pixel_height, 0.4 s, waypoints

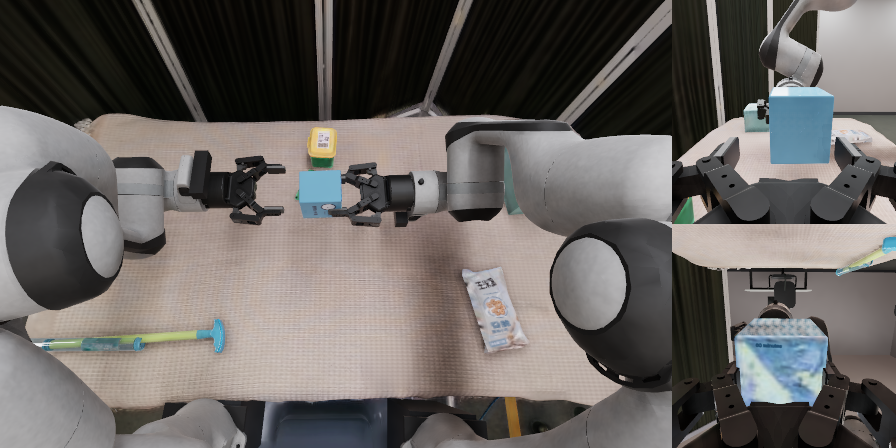R 6 667 324, -100 3 -3, 3 0 -100, 60. L -102 666 337, 100 -1 2, 2 0 -100, 85. Camera 853, 1 93 36, 100 -1 0

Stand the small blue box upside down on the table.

R335189188500502503460 L282190186500501500500
